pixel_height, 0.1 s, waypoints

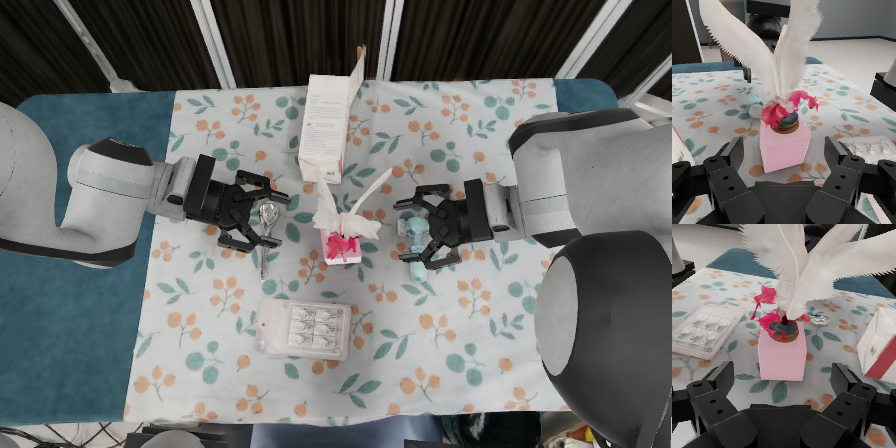R 115 740 272, -90 44 -1, -7 -13 99, 85. L -98 724 287, 93 32 -16, -17 1 -99, 72. Camera 844, 0 93 36, 100 0 0

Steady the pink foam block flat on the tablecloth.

R402232102501500499500 L280221120500501501499
